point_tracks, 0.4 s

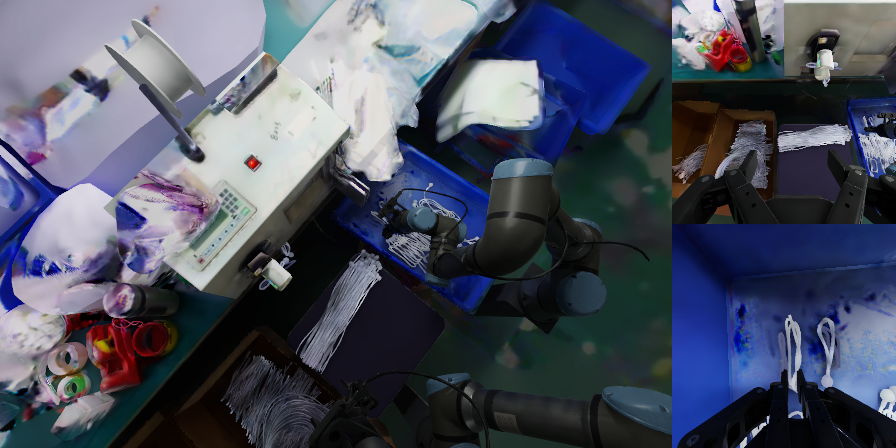R 200 3 1435, -21 4 98, 65 -74 17, 14. L -14 356 760, -37 -11 92, 63 -76 17, 87. Camera 1147, 0 -23 -97
0: (400.4, 223.5, 1.317)
1: (385.8, 228.2, 1.432)
2: (391.4, 221.5, 1.438)
10: (354.2, 438.3, 0.649)
11: (345.9, 378.9, 0.769)
12: (312.1, 423.4, 0.750)

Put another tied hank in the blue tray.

0: (400.1, 223.6, 1.323)
1: (386.8, 227.1, 1.439)
2: (390.0, 223.2, 1.442)
